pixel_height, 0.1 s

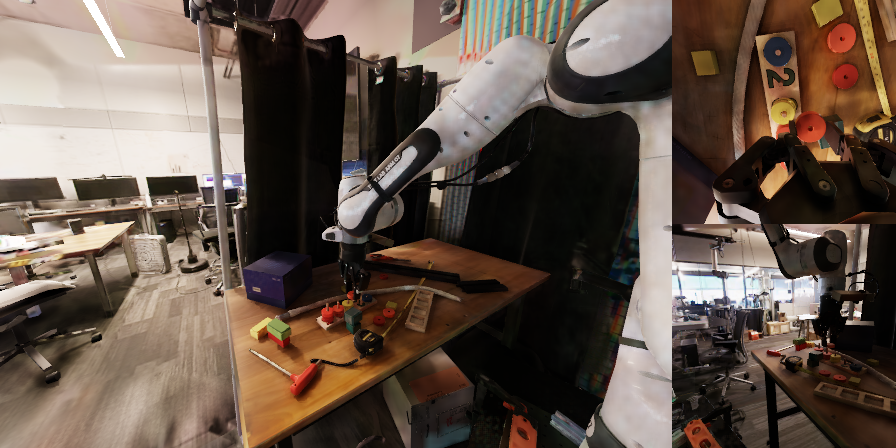R 41 371 612, -1 100 -1, 49 -1 -87, 35. Camera 457, -1 24 97, 100 3 0

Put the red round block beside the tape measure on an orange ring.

R340294082501480499465
